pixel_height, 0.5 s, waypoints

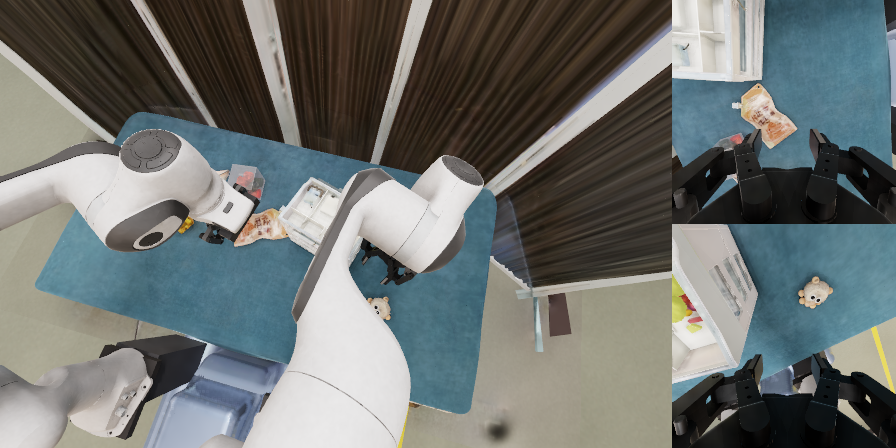R 93 680 95, -28 91 -31, 67 -5 -74, 52. L -235 655 199, 1 100 0, -47 1 -88, 51. Camera 956, 0 96 29, 100 0 0

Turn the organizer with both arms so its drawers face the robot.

R362239266481471523489 L284218283500508500490
